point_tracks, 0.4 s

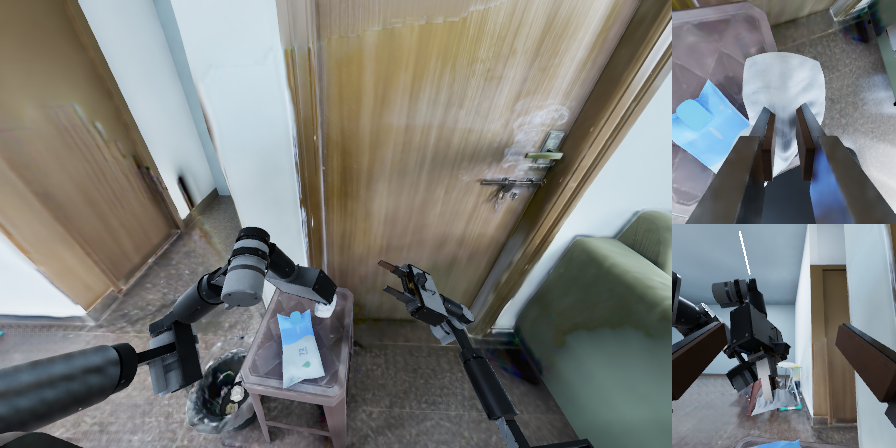R 125 130 570, -84 -44 -31, 1 -58 81, 74. L -35 205 603, 37 60 71, 86 5 -50, 11. Base. Camera 1239, -1 -82 -58
0: (421.1, 293.1, 0.607)
1: (389.4, 291.6, 0.532)
2: (383.1, 262.6, 0.608)
10: (301.0, 282.5, 0.518)
11: (327.8, 302.9, 0.595)
12: (318.0, 300.3, 0.611)
base: (0.000, 0.000, 0.000)

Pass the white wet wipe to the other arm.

0: (421.1, 293.1, 0.606)
1: (389.4, 291.6, 0.532)
2: (383.1, 262.6, 0.608)
10: (304.8, 275.7, 0.510)
11: (335.7, 295.0, 0.584)
12: (330.3, 292.1, 0.597)
